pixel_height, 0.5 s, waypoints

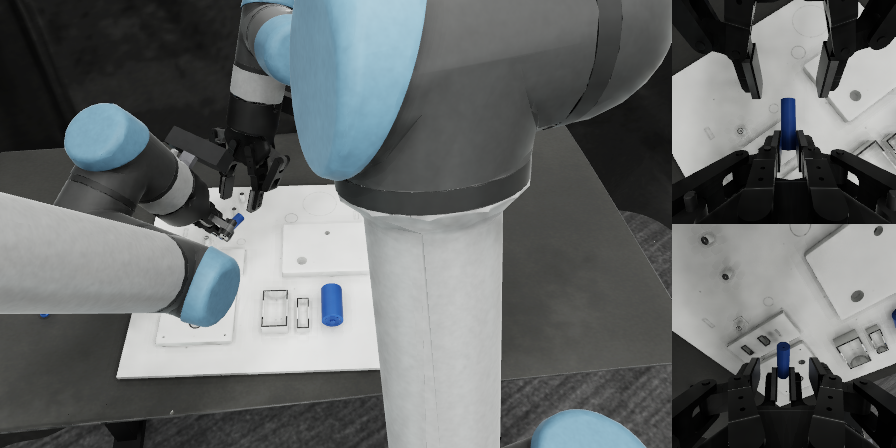R -145 593 606, -22 91 -36, 84 -1 -54, 44. L -176 621 561, 24 90 36, 84 0 -54, 13. Camera 726, 0 74 68, 100 0 0

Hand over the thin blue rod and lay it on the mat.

R241192138501500500499 L218229105500499500487
